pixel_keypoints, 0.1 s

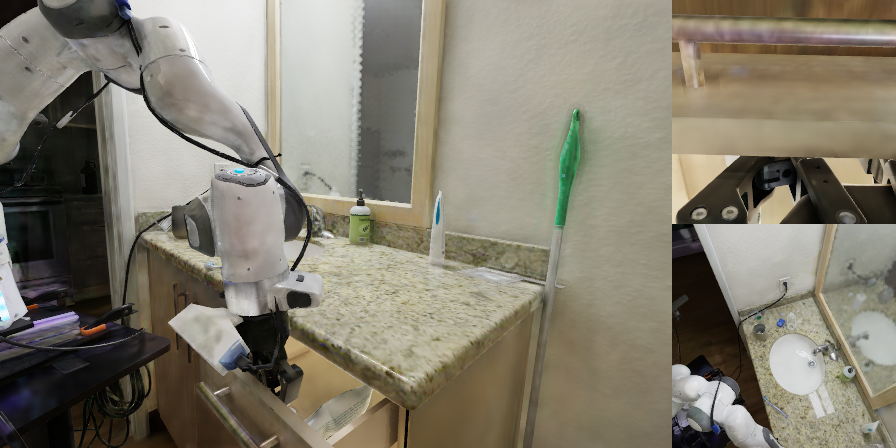R -94 271 495, 5 97 23, -70 -13 71, 38. Camera 240, 2 -99 -16

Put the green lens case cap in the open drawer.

R428635488447762483424731490
